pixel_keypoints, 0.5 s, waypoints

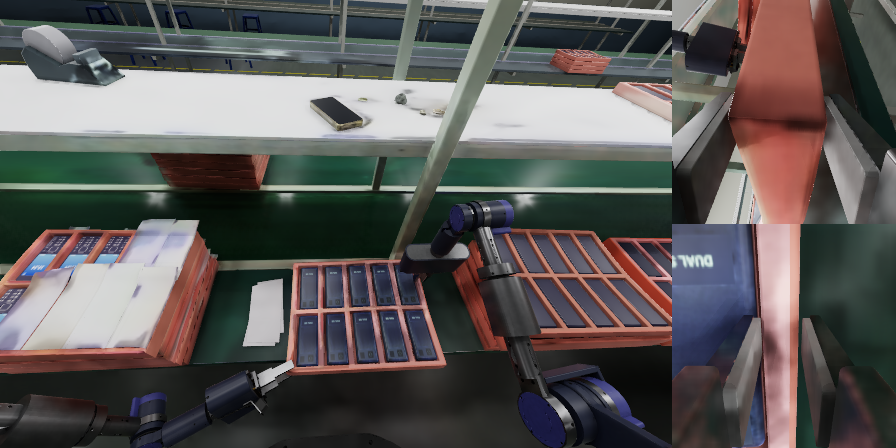R 256 165 766, 0 57 82, 100 -3 2, 18. L -115 358 616, 89 -32 33, 0 73 69, 35. Camera 754, 5 -67 -74

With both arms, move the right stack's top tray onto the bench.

R593557506578582507586582506 L406758518455722509452714521
